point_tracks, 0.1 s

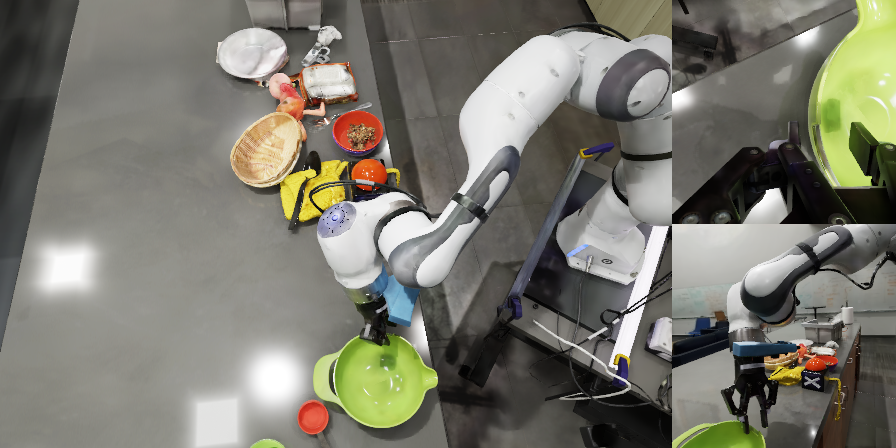R 108 224 931, 32 68 66, -38 73 -57, 38. Camera 1033, 0 -45 -89
0: (372.7, 299.2, 0.851)
1: (392.1, 320.0, 0.947)
2: (383.4, 344.1, 0.914)

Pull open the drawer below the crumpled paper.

0: (388.2, 268.9, 0.847)
1: (403.8, 293.6, 0.944)
2: (394.2, 316.3, 0.911)
